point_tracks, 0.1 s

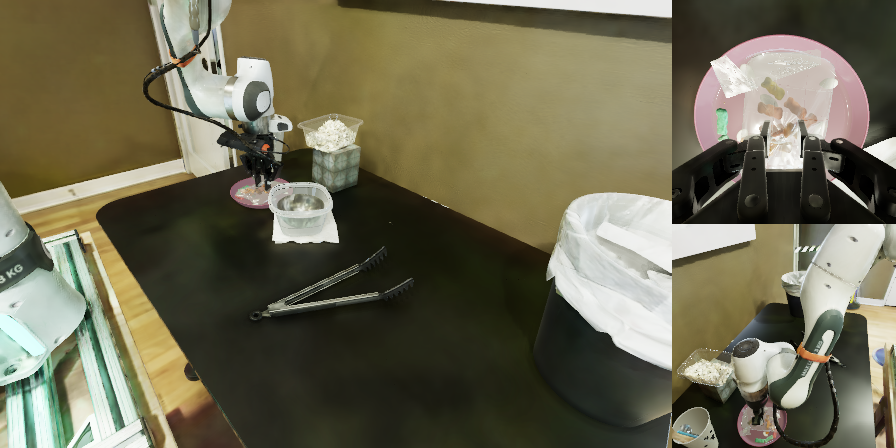R -219 -114 984, -6 83 56, 90 29 -33, 31. Camera 500, 6 -83 -56
0: (260.4, 147.6, 0.917)
1: (256.2, 183.8, 0.992)
2: (270.1, 188.1, 0.975)

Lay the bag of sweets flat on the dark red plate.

0: (260.4, 147.6, 0.917)
1: (259.6, 184.8, 0.988)
2: (266.6, 187.0, 0.980)
